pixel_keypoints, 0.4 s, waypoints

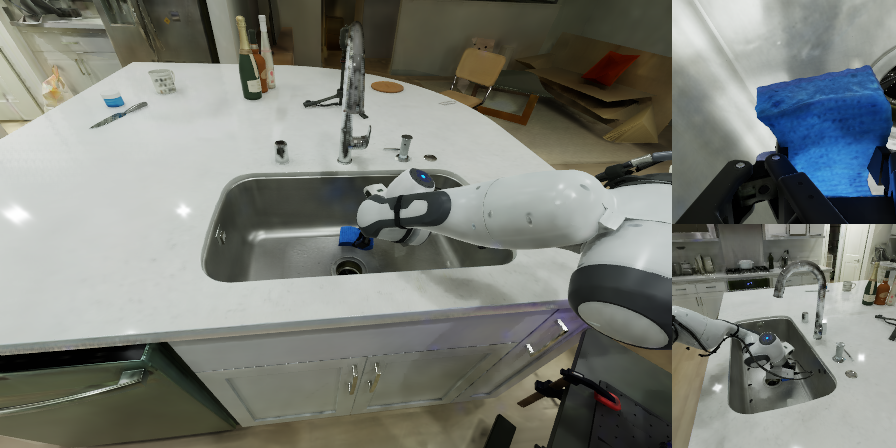R 73 47 916, -38 45 81, -29 77 -57, 55. Camera 474, 4 -73 -68

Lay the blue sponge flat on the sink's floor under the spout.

R535506535519524518517535542
